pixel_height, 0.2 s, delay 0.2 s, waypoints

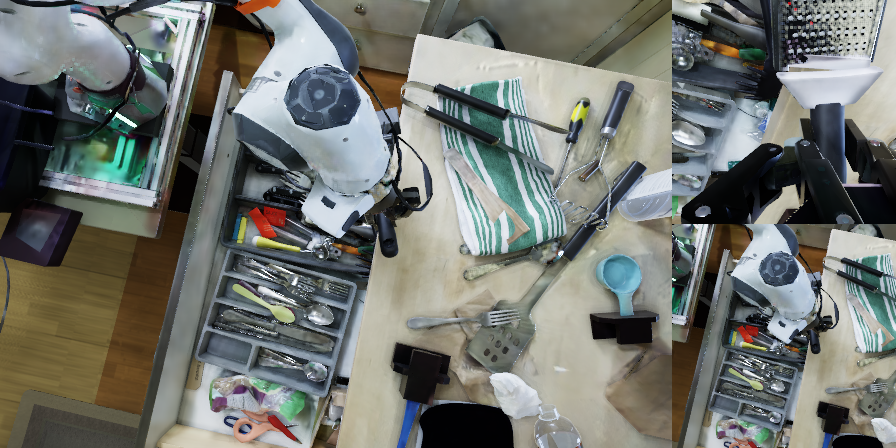R 83 669 77, 28 93 -24, 96 -25 14, 26. Camera 750, 0 99 11, 100 0 0

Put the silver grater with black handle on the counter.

R433222071494494509474
